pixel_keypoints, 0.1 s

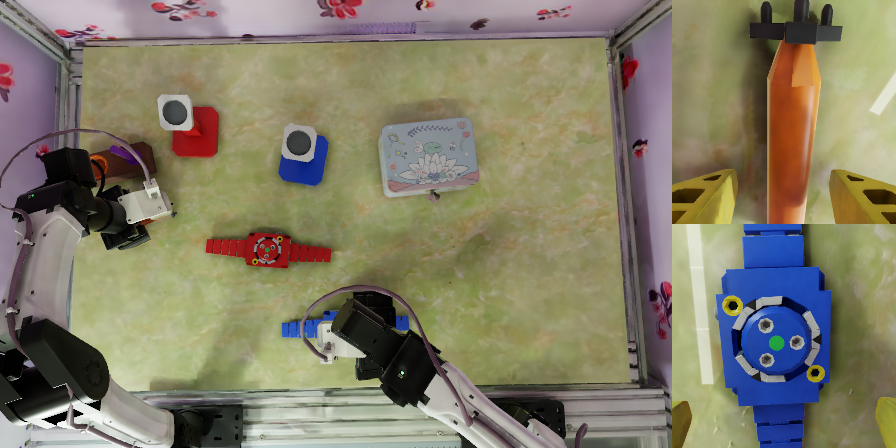R 49 195 791, -23 5 97, -4 -100 4, 93. L -395 -5 851, 5 8 100, 43 90 -10, 45. Camera 862, 0 -9 -100

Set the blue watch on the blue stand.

R548677500528704500525609500 L262491474307523477293475478
